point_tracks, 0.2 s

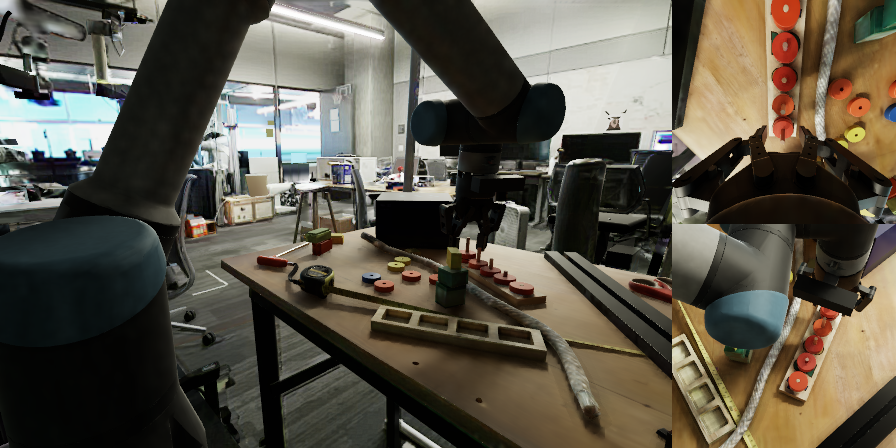R 277 43 721, 0 95 31, -98 6 -19, 52. Camera 250, -2 -98 -21
0: (475.3, 188.6, 0.683)
1: (483.2, 243.5, 0.728)
2: (452.3, 245.9, 0.714)

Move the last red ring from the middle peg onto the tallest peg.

0: (476.9, 189.4, 0.679)
1: (484.5, 244.6, 0.723)
2: (453.6, 247.0, 0.709)
